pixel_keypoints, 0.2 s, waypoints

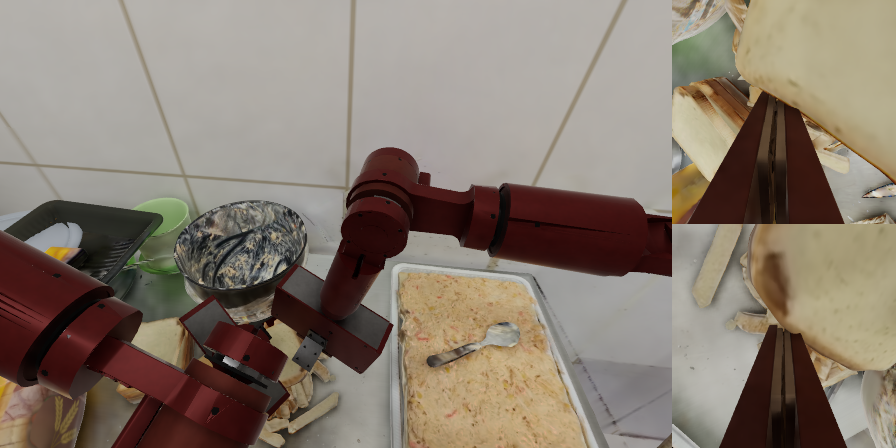R -35 188 480, -24 65 72, -85 -50 16, 0. L -156 199 469, -33 39 86, 64 76 -10, 0. Base. Camera 569, 0 -75 -66

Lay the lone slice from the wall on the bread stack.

R496633500 L399699501 B498510500
